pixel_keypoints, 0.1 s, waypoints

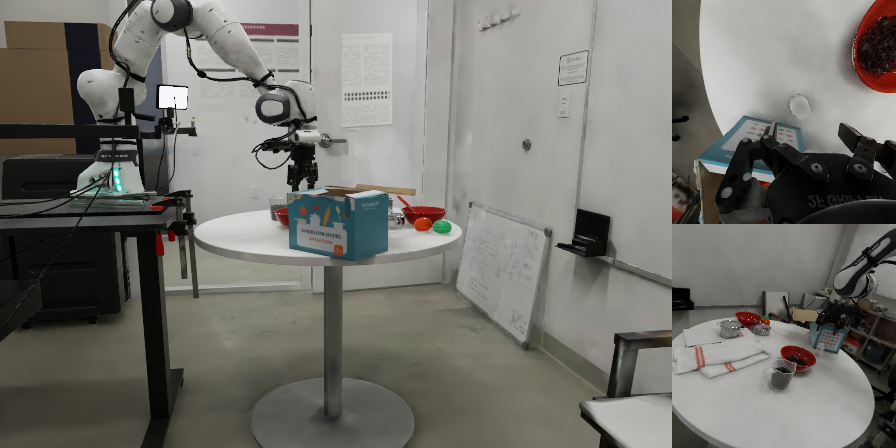R -98 -78 1536, 0 98 18, 45 -16 88, 84. Camera 321, 0 -98 -18

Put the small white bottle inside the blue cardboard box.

R467403502459465504475460499
